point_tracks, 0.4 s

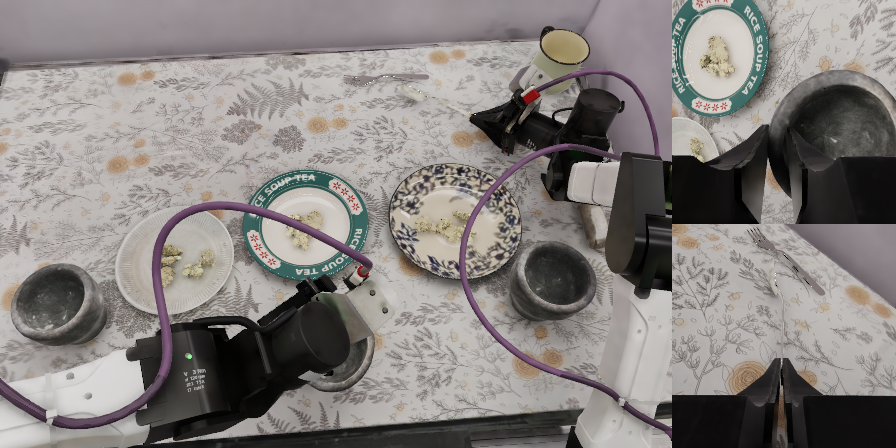R 245 -186 894, -77 -50 40, 60 -78 18, 2. L -25 109 634, 42 -28 87, 59 80 -3, 16. Camera 746, 0 -47 -88
0: (541.4, 147.4, 0.845)
1: (473.8, 121.5, 0.892)
2: (480.7, 112.3, 0.896)
10: (262.6, 362.4, 0.530)
11: (324.0, 324.5, 0.633)
12: (306.7, 300.9, 0.634)

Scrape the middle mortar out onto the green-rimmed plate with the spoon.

0: (540.7, 150.8, 0.853)
1: (474.1, 124.4, 0.899)
2: (480.5, 115.9, 0.902)
10: (262.6, 362.4, 0.530)
11: (320.2, 319.3, 0.633)
12: (310.6, 306.1, 0.634)
